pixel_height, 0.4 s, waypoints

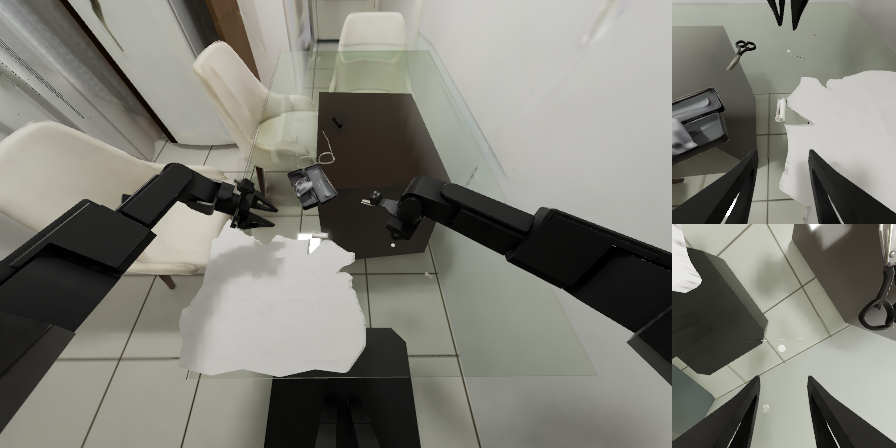R 177 527 284, -1 100 1, 56 0 83, 42. L -176 486 308, 84 54 -4, -4 0 -100, 44. Base. Camera 609, 0 86 51, 100 0 0

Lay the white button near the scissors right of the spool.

R396237061499496499501 L272217123500500500501
